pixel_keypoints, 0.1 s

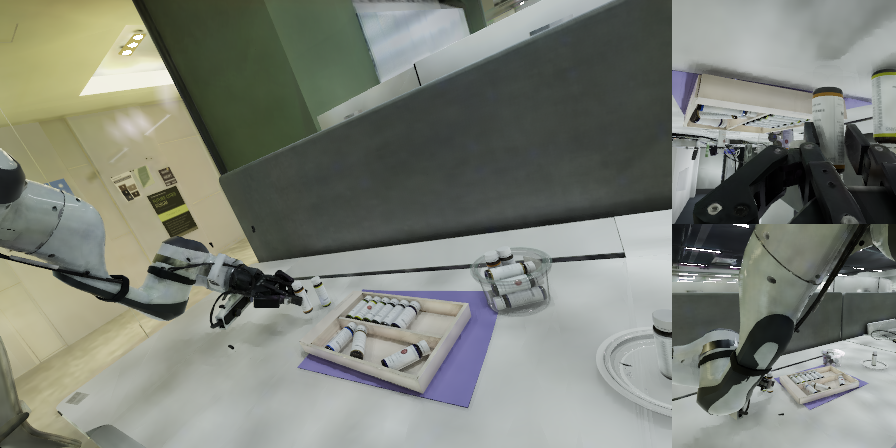R -86 172 768, 95 24 -20, 28 -34 90, 23. Camera 374, -38 -89 -24

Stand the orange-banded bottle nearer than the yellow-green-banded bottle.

R423590515466614527469608500
